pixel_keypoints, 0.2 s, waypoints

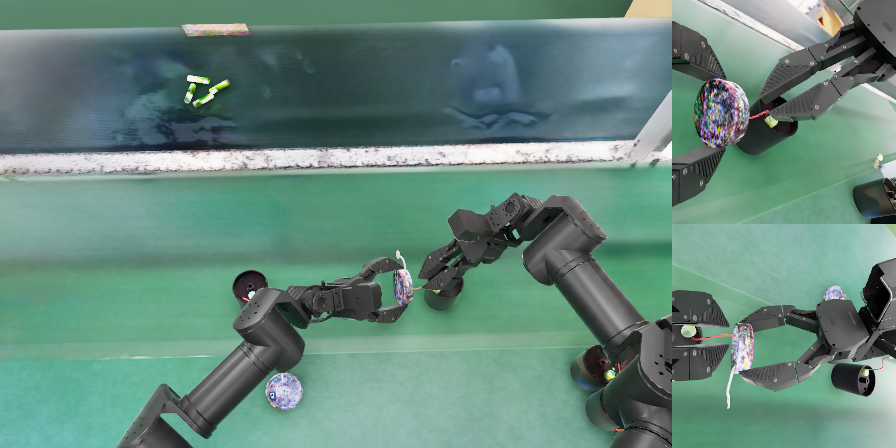R 188 113 1183, -56 57 61, -28 -82 50, 18. L 135 131 1227, 74 -9 67, 11 99 2, 74. Camera 1210, 0 -48 -88

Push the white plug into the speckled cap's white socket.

R641529495604591494596563497 L523622509569628504559574509
